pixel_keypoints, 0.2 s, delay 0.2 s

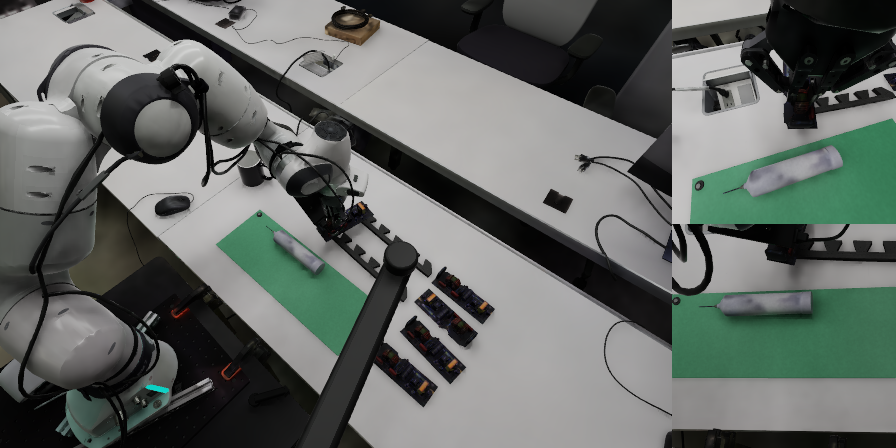R -8 -11 1068, 0 54 84, 54 71 -46, 23. Camera 977, 0 -57 -82

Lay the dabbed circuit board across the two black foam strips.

R509459533505495522510500533
